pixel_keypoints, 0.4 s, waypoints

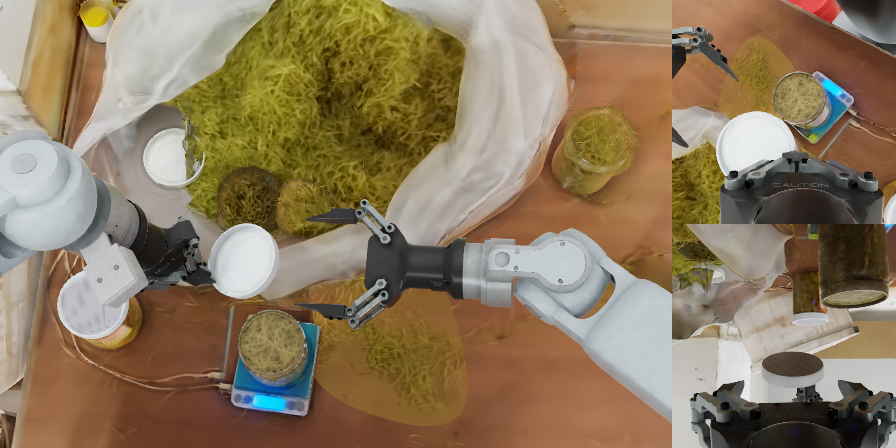R -40 43 1051, -97 -4 23, -10 95 -29, 101. L -146 64 1065, 40 31 86, -78 61 15, 1. Camera 1250, 0 -29 -96

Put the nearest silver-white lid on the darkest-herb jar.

R500564518409482519394635517 L318538500372588499382575499
